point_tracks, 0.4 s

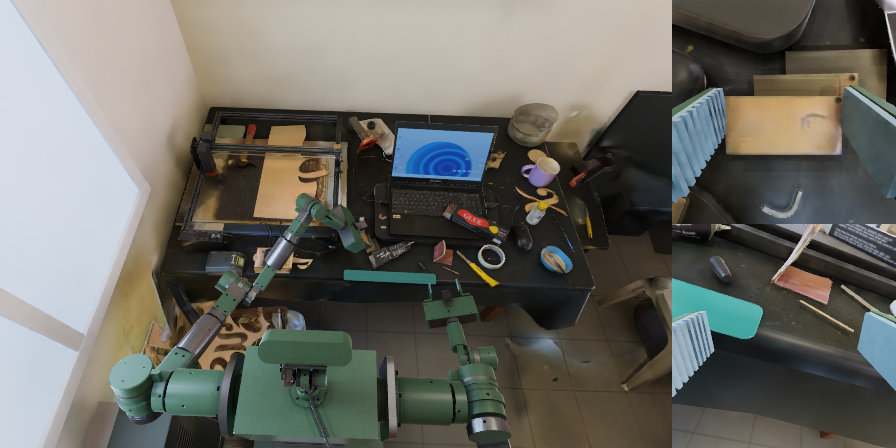R 361 207 1288, 4 -59 81, 96 -20 -19, 86. L 100 50 1377, 53 31 79, 31 80 -52, 65. Camera 1214, 2 -54 -84
0: (450.7, 313.4, 1.191)
1: (427.6, 288.3, 1.298)
2: (459.6, 283.0, 1.278)
10: (346.9, 228.1, 1.282)
11: (368.0, 247.8, 1.355)
12: (359.9, 228.5, 1.399)

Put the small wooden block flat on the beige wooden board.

0: (450.7, 313.5, 1.191)
1: (427.6, 288.4, 1.298)
2: (459.6, 283.0, 1.278)
10: (336.0, 207.9, 1.244)
11: (355.0, 230.9, 1.320)
12: (350.8, 213.1, 1.358)
